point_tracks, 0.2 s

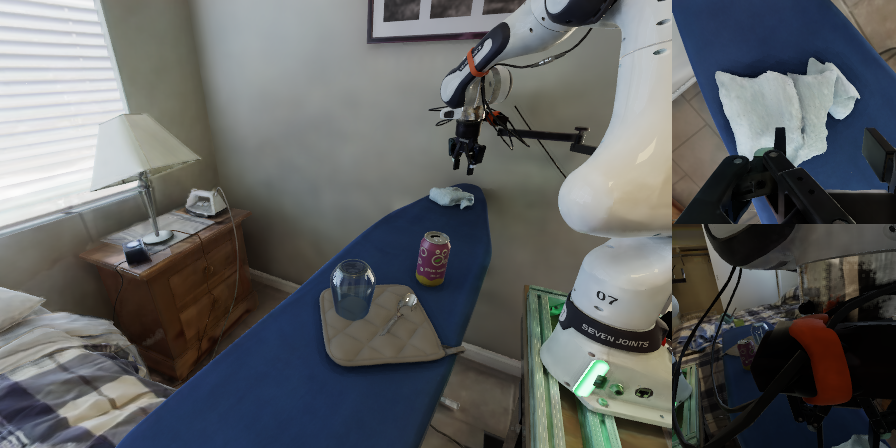R 426 -181 1091, 7 88 47, 39 41 -82, 60. Camera 435, -2 -90 -43
0: (467.4, 133.9, 1.034)
1: (454.8, 166.8, 1.124)
2: (471.7, 173.4, 1.058)

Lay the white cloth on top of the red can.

0: (461.3, 133.0, 1.044)
1: (446.4, 165.6, 1.132)
2: (463.9, 172.5, 1.069)
